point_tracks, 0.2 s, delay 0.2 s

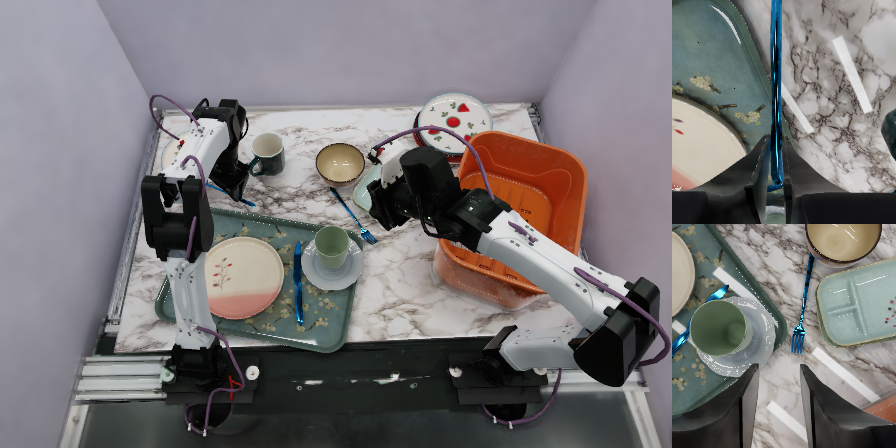R 86 -38 842, -54 -22 81, 74 -59 33, 32. L -250 -73 1033, -26 45 86, 48 -71 51, 9. Camera 948, -1 -49 -87
0: (421.3, 217.4, 0.745)
1: (369.7, 212.6, 0.834)
2: (388.1, 197.4, 0.851)
10: (237.1, 166.8, 0.931)
11: (237.9, 190.3, 1.041)
12: (230.6, 198.3, 1.026)

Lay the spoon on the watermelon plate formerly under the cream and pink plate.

0: (421.2, 217.4, 0.745)
1: (369.7, 212.6, 0.834)
2: (388.1, 197.4, 0.851)
10: (188.1, 147.7, 0.950)
11: (202.7, 167.7, 1.067)
12: (195.0, 170.2, 1.063)
